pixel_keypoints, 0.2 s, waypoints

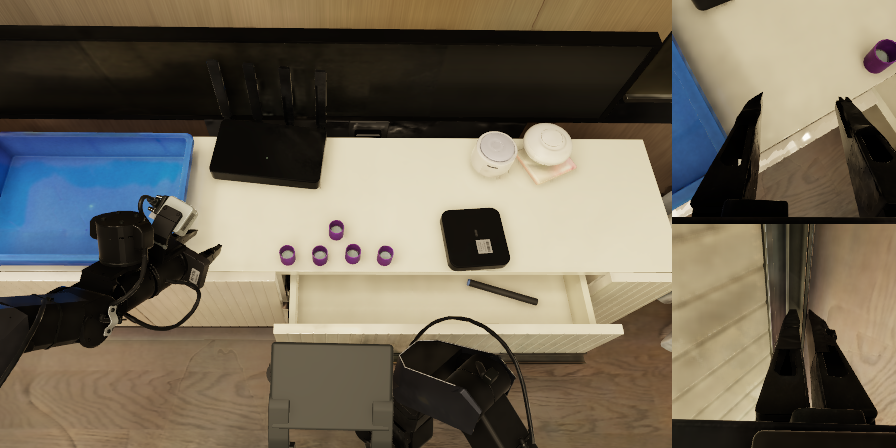R 54 272 985, -3 -21 98, -3 98 21, 3. L -207 28 804, 37 -31 87, 87 45 -20, 41. Camera 854, 2 -44 -90

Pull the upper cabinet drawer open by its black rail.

R534798480528741485529755483 L316572500385541499352512500
